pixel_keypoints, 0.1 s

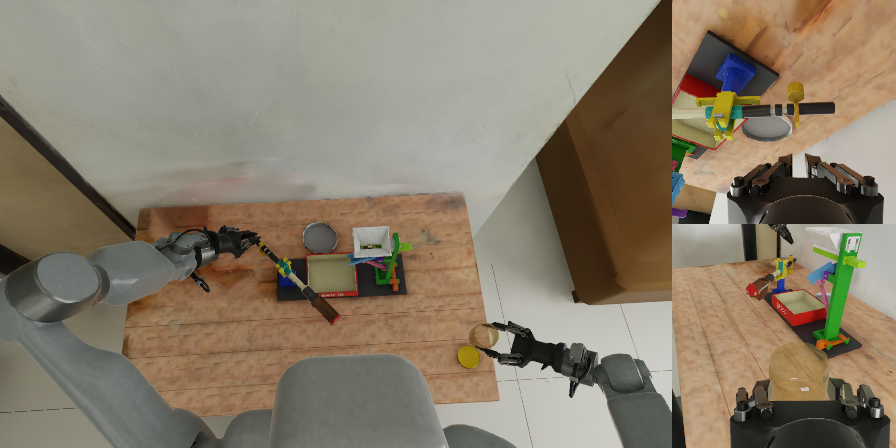R 374 287 1096, -77 -10 64, 40 -85 34, 60. L -222 35 1200, 50 -12 86, -70 -64 32, 16. Camera 1272, 0 -44 -90

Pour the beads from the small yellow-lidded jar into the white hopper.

R699704506649691512653670500 L391528500417512500425525500
